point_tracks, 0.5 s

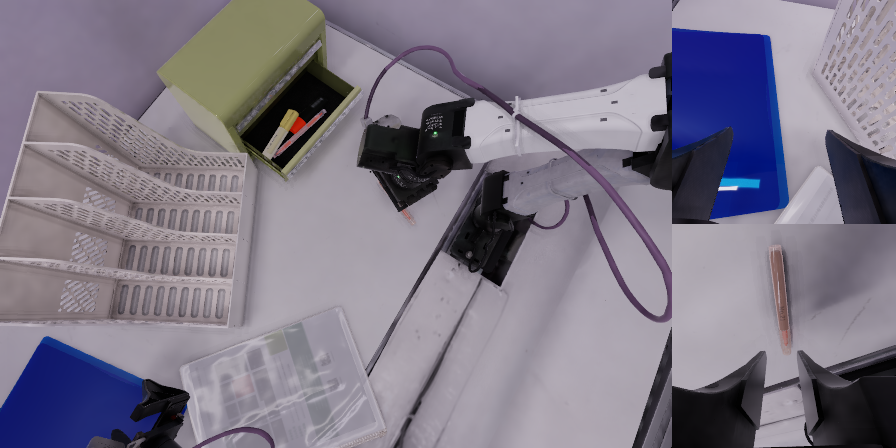R 132 -48 710, -8 9 99, 85 -52 12, 30. L -331 301 586, -84 -43 32, 48 -87 10, 87. Camera 736, -1 -25 -97
0: (423.5, 187.4, 0.591)
1: (393.1, 205.8, 0.707)
2: (414.1, 192.8, 0.713)
10: (183.4, 458.6, 0.548)
11: (148.4, 380.7, 0.591)
12: (112.6, 441.6, 0.581)

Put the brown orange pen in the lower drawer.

0: (426.5, 188.3, 0.590)
1: (394.0, 205.6, 0.705)
2: (414.2, 191.5, 0.712)
10: (183.4, 458.5, 0.548)
11: (148.5, 380.6, 0.592)
12: (112.7, 441.5, 0.581)
